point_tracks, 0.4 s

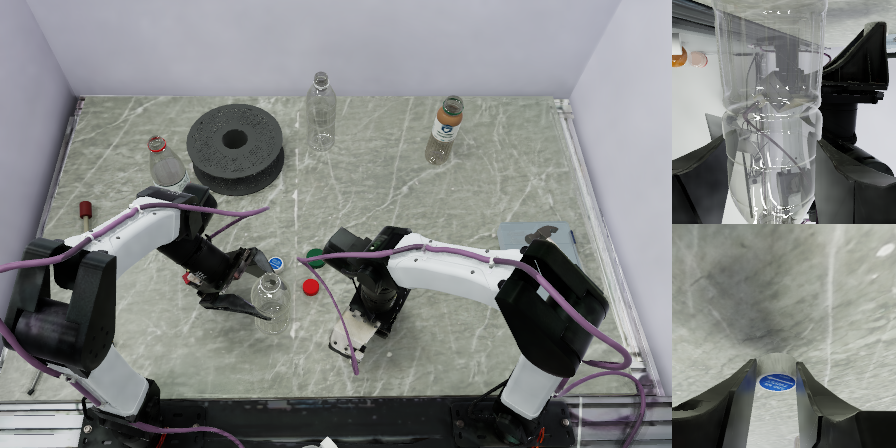R 87 137 989, 1 48 88, -88 -41 24, 29. L -108 123 885, 70 60 39, 43 -79 44, 53. Camera 948, 2 -52 -86
0: (388.2, 272.8, 0.884)
1: (395.8, 305.1, 0.984)
2: (371.5, 293.3, 0.995)
10: (211.6, 257.4, 0.838)
11: (280.3, 280.7, 0.901)
12: (258.8, 318.8, 0.869)

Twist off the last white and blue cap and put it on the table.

0: (387.7, 275.7, 0.898)
1: (390.1, 308.3, 0.996)
2: (373.4, 300.1, 1.004)
10: (212.5, 265.5, 0.854)
11: (278.9, 292.6, 0.909)
12: (261.3, 323.3, 0.881)
